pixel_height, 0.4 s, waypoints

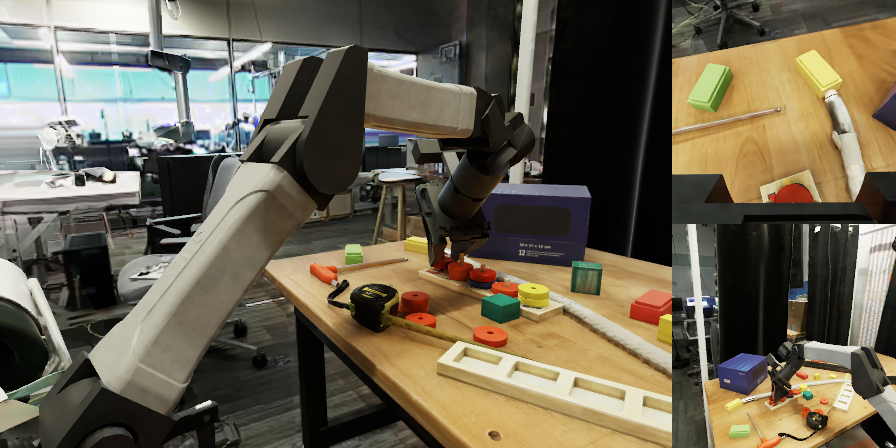R 164 199 668, -18 68 72, 97 0 24, 33. Camera 234, 0 20 98, 100 2 0

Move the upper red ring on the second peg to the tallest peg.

R443265026499501502486
